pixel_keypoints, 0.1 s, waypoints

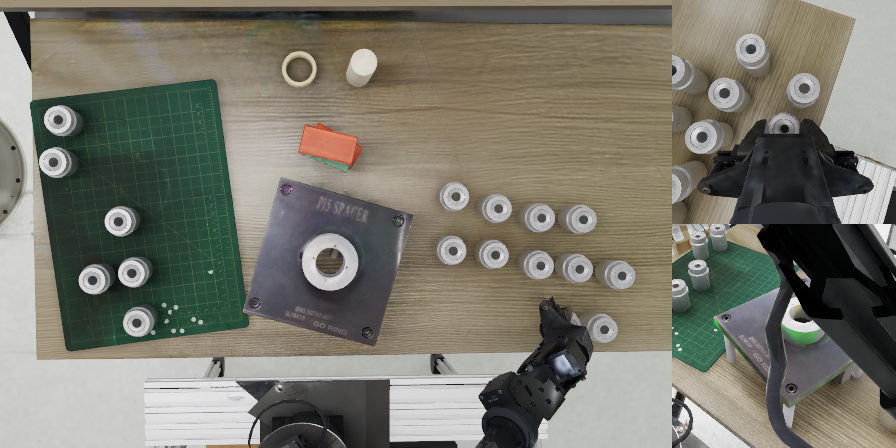R 267 122 835, 44 -21 87, 34 94 6, 30. Camera 866, 5 5 -100

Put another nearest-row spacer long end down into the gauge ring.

R702721420720643432725669430
